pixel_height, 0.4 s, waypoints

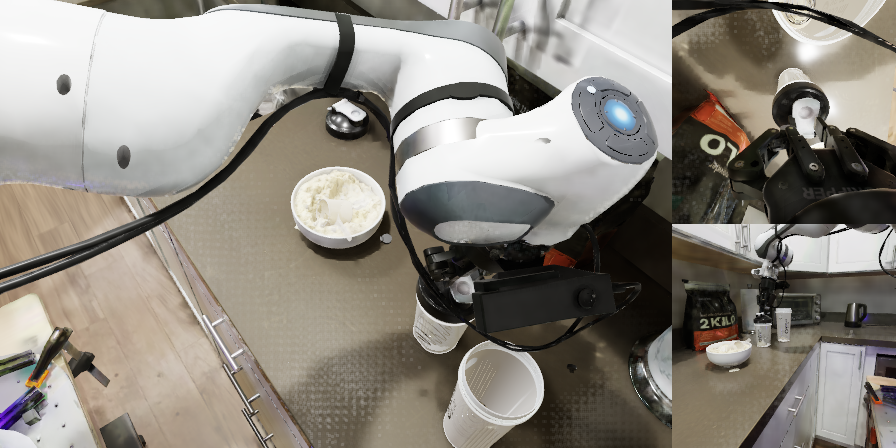R 164 551 352, -8 97 24, -98 -3 -19, 32. Camera 728, 0 78 62, 100 -1 0

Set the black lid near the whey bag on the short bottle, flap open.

R461275171503500498468
